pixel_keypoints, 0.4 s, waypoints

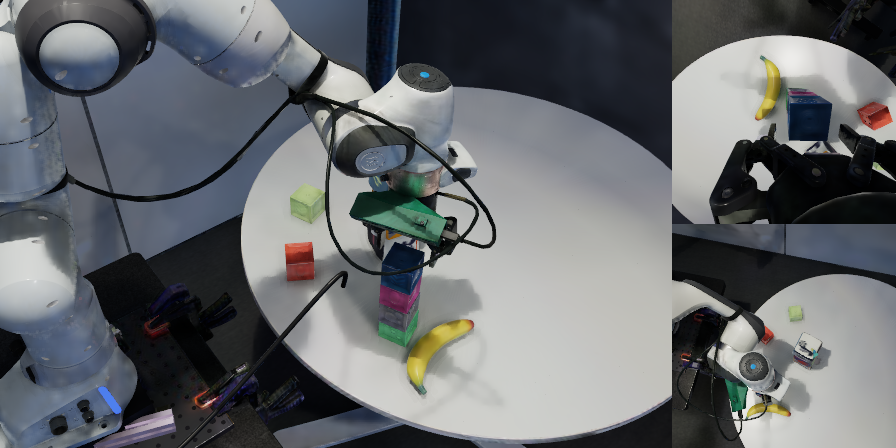R 116 51 1154, 1 70 71, -89 -32 32, 88. Camera 1064, 0 -70 -71

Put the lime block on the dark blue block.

R544405504572505502510472504
